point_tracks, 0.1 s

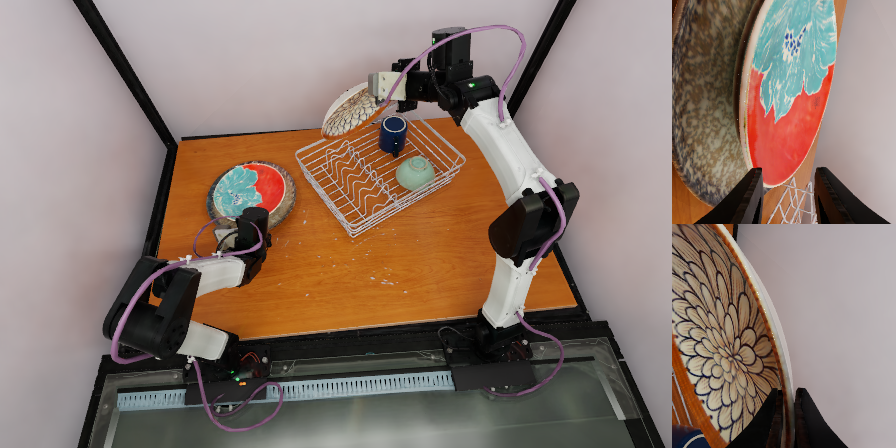R 91 -312 776, -72 -30 62, -3 -89 -46, 5. L -219 -19 946, -18 -47 86, -17 -85 -50, 25. Camera 883, -3 -52 -86
0: (424.7, 85.8, 0.701)
1: (376.8, 89.0, 0.782)
2: (377.1, 76.9, 0.770)
10: (254.0, 239.6, 0.842)
11: (252.5, 209.6, 0.935)
12: (257.3, 224.0, 0.957)

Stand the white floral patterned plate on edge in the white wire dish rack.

0: (424.0, 86.8, 0.706)
1: (376.8, 89.1, 0.786)
2: (377.0, 79.5, 0.777)
10: (253.9, 241.9, 0.846)
11: (252.1, 214.0, 0.942)
12: (256.3, 228.4, 0.962)
